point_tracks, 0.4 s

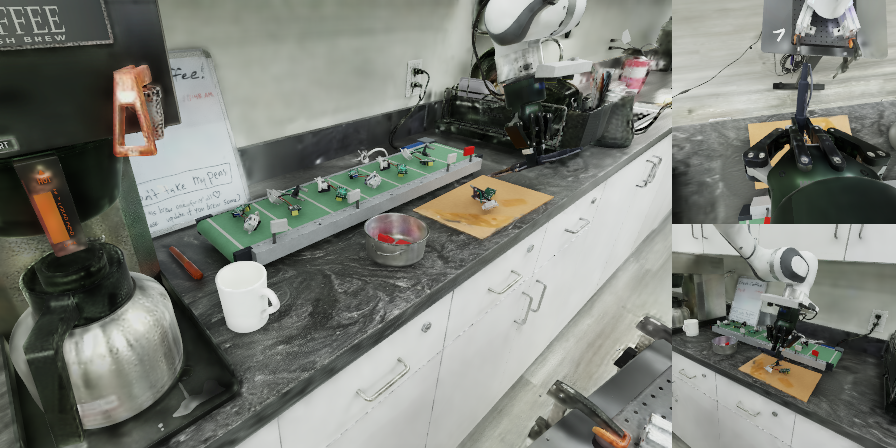R 423 -139 828, 24 96 15, -82 28 -49, 20. Camera 425, -1 -87 -49
0: (525.7, 101.8, 0.810)
1: (540.9, 156.8, 0.838)
2: (530.0, 160.6, 0.818)

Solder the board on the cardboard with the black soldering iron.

0: (547.0, 117.8, 0.844)
1: (534.3, 168.4, 0.911)
2: (530.0, 170.6, 0.899)
